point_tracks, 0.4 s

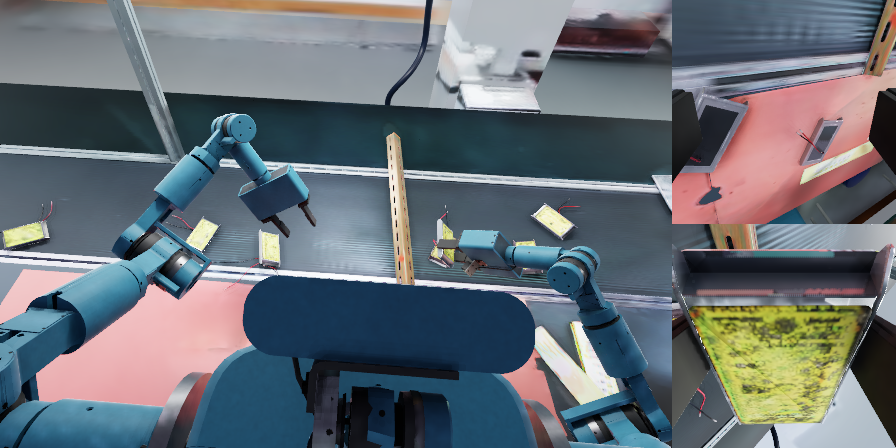R 280 66 1006, -64 -2 77, -65 -52 -55, 58. L -93 5 1030, 49 70 52, 87 -35 -34, 72. Camera 953, 2 -64 -77
0: (495.3, 254.4, 0.913)
1: (457.3, 258.1, 1.027)
2: (441.6, 242.9, 0.984)
10: (272.0, 190.7, 0.967)
11: (314.6, 219.4, 1.015)
12: (284.0, 232.2, 1.046)

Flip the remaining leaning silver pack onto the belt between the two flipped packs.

0: (510.4, 236.1, 0.941)
1: (492.2, 247.0, 1.061)
2: (469.2, 240.8, 1.049)
10: (268.5, 188.7, 1.001)
11: (292.1, 220.9, 1.091)
12: (257.5, 225.0, 1.083)
